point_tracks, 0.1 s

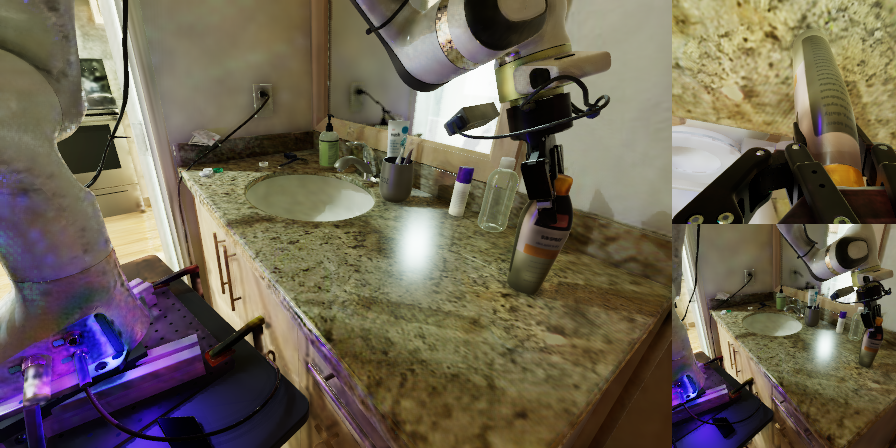R 316 -17 470, 25 95 20, 66 -32 68, 36. Camera 327, 2 -90 -45
0: (540.2, 130.8, 0.445)
1: (545.9, 218.3, 0.451)
2: (553.8, 207.0, 0.489)

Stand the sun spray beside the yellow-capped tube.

0: (537.8, 129.2, 0.444)
1: (545.8, 213.1, 0.463)
2: (548.7, 209.0, 0.477)
